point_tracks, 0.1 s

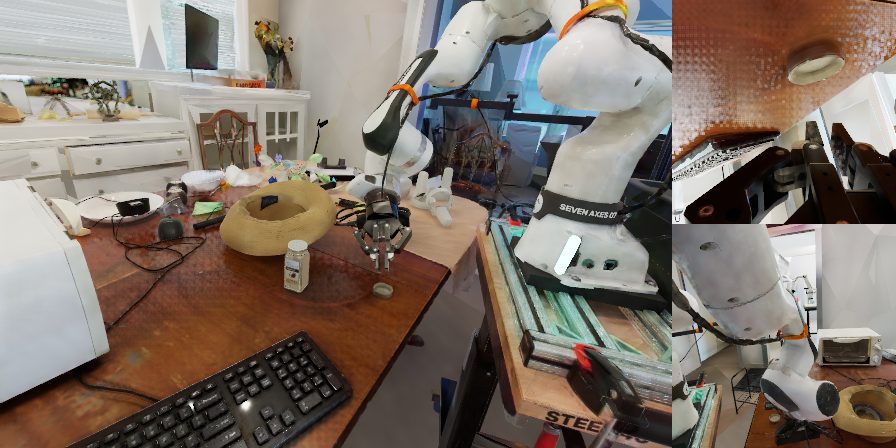R 98 88 690, -8 86 -51, 97 -6 -24, 15. Camera 421, 8 -91 -41
0: (382.2, 217.8, 0.752)
1: (373.8, 265.8, 0.695)
2: (390.5, 265.3, 0.686)

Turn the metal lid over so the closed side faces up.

0: (382.9, 221.3, 0.762)
1: (368.4, 268.0, 0.705)
2: (396.5, 268.8, 0.696)
